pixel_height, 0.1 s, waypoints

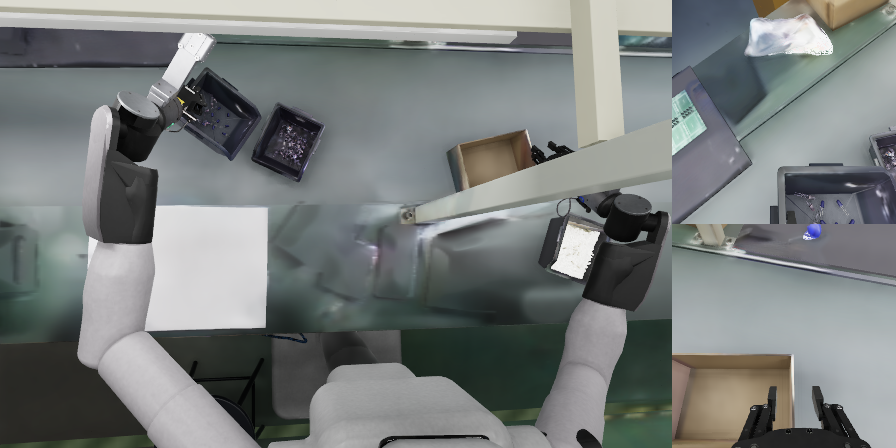R 581 894 240, -16 72 68, 97 0 24, 35. L -208 835 328, 12 83 54, 82 22 -52, 2. Camera 1016, 10 99 7, 100 -10 0

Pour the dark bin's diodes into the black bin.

R545149123500500500501 L209084191500506503498
